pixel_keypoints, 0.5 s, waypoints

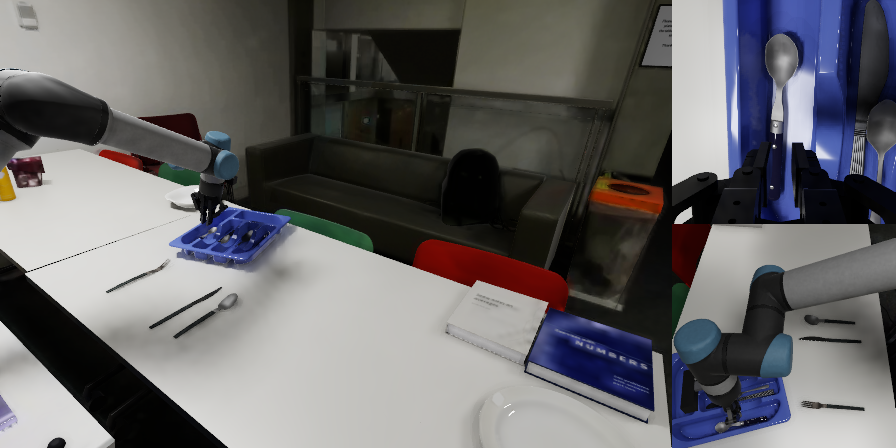R -439 -17 1293, -29 83 47, 91 39 -13, 13. Camera 616, 3 -91 -41

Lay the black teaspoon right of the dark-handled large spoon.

R376468525365509524374515525
